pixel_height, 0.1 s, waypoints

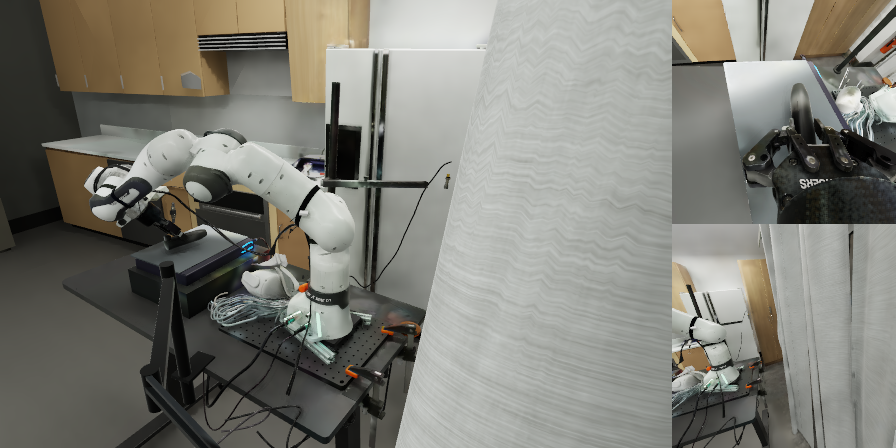R -547 567 1317, 61 73 31, 65 -23 -72, 40. Camera 750, 0 37 93, 100 0 0

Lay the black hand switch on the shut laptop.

R183242162494500499460
